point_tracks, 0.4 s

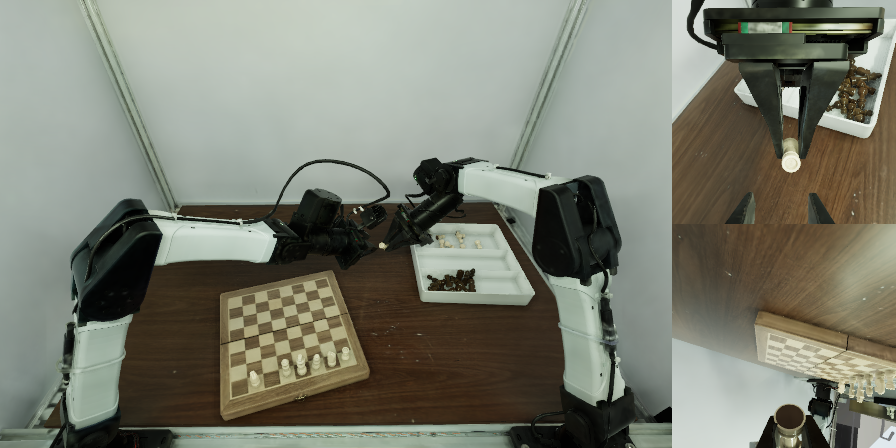R 126 50 764, -71 62 35, 39 75 -54, 15. L 75 45 730, 74 8 67, 39 75 -53, 32. Camera 656, -1 -78 -63
0: (428.7, 213.3, 0.722)
1: (384.9, 239.1, 0.773)
2: (392.0, 250.6, 0.754)
10: (329.2, 241.4, 0.650)
11: (373.9, 252.7, 0.716)
12: (363.8, 234.9, 0.743)

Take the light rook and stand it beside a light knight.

0: (428.0, 214.4, 0.726)
1: (386.3, 242.9, 0.772)
2: (390.3, 249.3, 0.762)
10: (329.0, 242.9, 0.651)
11: (373.6, 254.8, 0.717)
12: (363.4, 236.6, 0.745)
